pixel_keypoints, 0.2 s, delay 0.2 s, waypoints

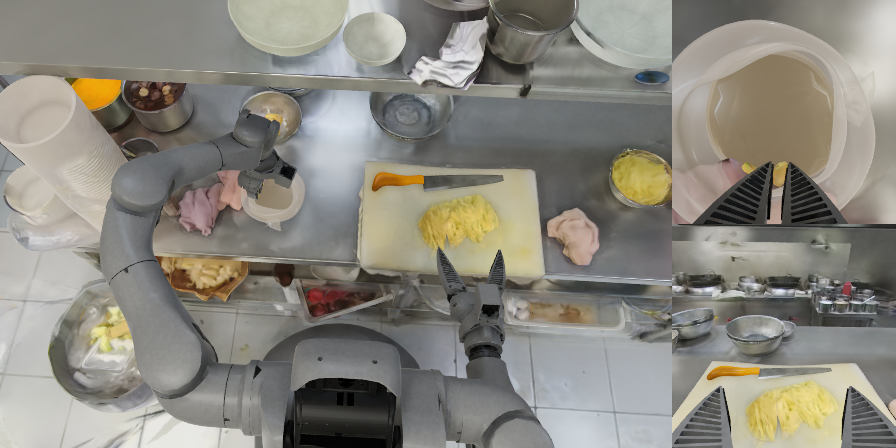R 290 66 1143, 6 -73 68, 100 4 -3, 119. L -216 -84 1413, -16 33 93, -32 87 -37, 13. Camera 1294, 0 -38 -93

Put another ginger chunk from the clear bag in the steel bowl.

L421407454419443459423431457
